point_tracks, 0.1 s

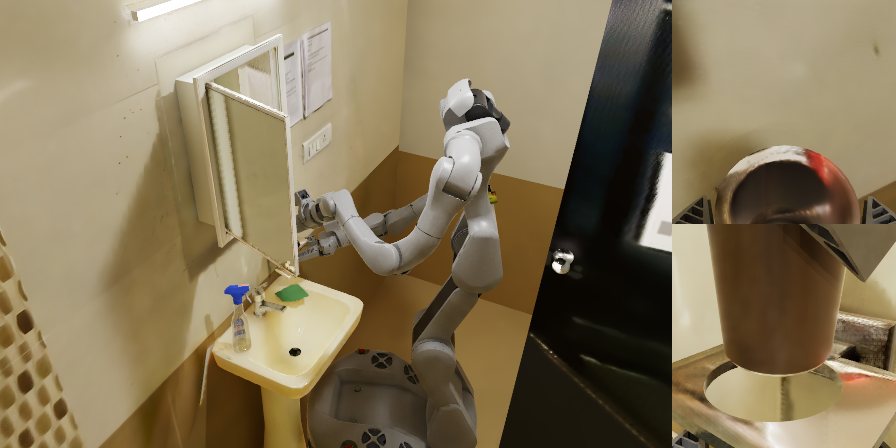R -167 108 2197, -95 30 2, -16 -56 81, 78. L -170 14 2133, -45 21 87, 81 -32 50, 85. Camera 1474, 0 -83 -56
0: (321.9, 243.3, 2.194)
1: (292.5, 261.1, 2.157)
2: (289.9, 245.3, 2.236)
10: (302.2, 220.8, 2.029)
11: (301.0, 223.2, 2.159)
12: (276.4, 232.6, 2.107)

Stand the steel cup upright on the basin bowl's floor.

0: (321.9, 243.2, 2.194)
1: (292.5, 261.2, 2.156)
2: (289.8, 245.1, 2.237)
10: (302.8, 220.5, 2.029)
11: (297.1, 224.6, 2.149)
12: (282.1, 230.5, 2.118)
